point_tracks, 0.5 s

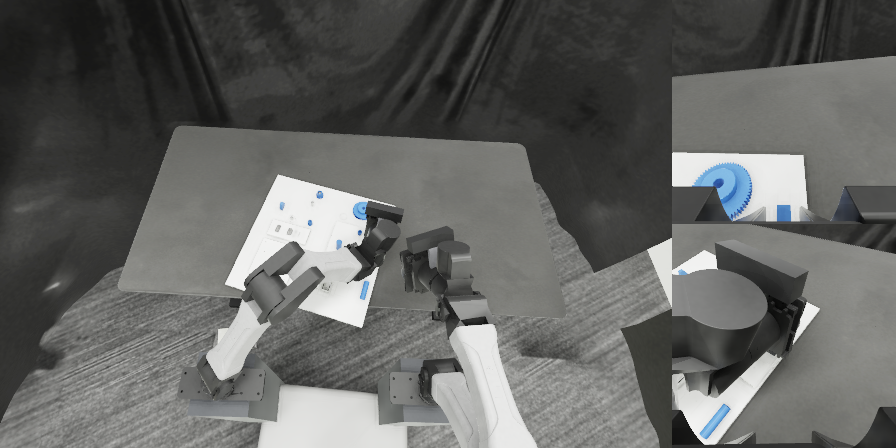R 185 113 884, -25 -33 91, 95 -28 16, 48. L 133 -3 1067, 26 -63 73, 96 25 -13, 29. Camera 961, 1 -49 -87
0: (439.1, 296.5, 0.774)
1: (400.6, 275.4, 0.878)
2: (426.6, 266.9, 0.889)
10: (374.6, 251.4, 0.979)
11: (390.5, 225.1, 1.064)
12: (373.9, 220.9, 1.070)

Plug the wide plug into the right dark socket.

0: (439.2, 296.6, 0.775)
1: (400.4, 275.5, 0.878)
2: (426.7, 266.9, 0.890)
10: (374.5, 251.4, 0.979)
11: (385.5, 224.0, 1.066)
12: (378.7, 222.2, 1.069)
